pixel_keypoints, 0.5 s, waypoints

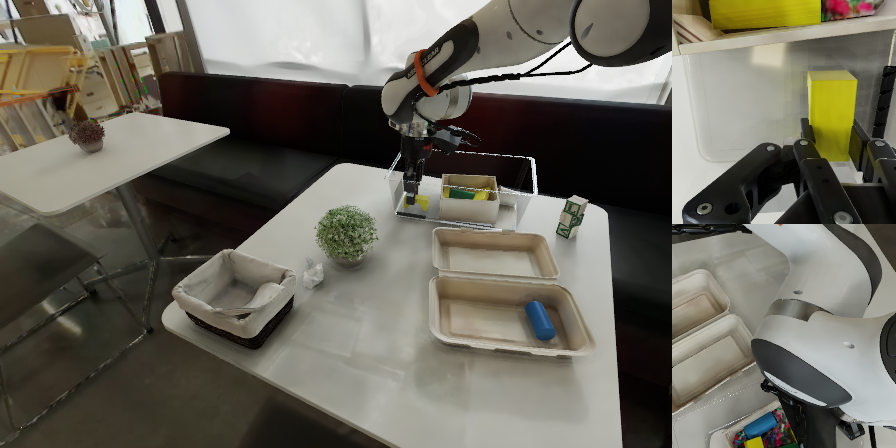R 198 -69 951, 2 88 48, -39 45 -80, 29. Camera 523, -8 -82 -56

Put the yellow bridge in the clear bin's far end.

R579394499579454504573467494
